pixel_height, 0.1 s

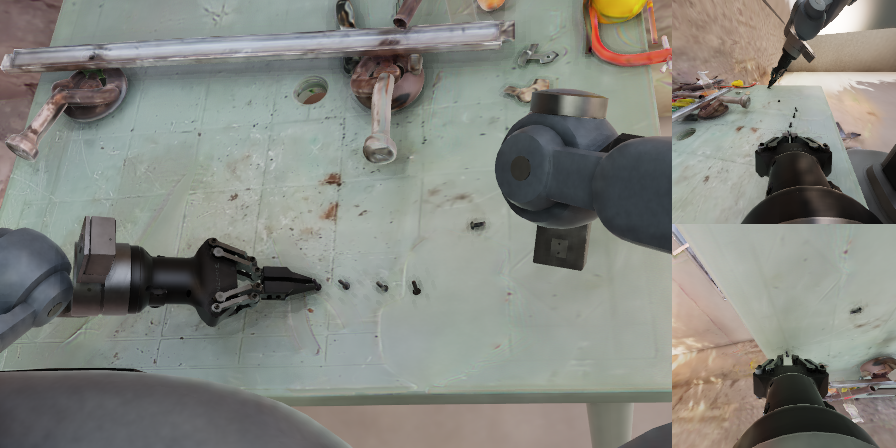R 86 831 577, 20 78 60, -95 0 32, 19. L -243 837 456, 86 50 12, 10 5 -99, 6. Camera 852, -21 83 52, 97 24 0

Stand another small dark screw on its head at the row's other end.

R605147016500498500501 L307284015500500500495
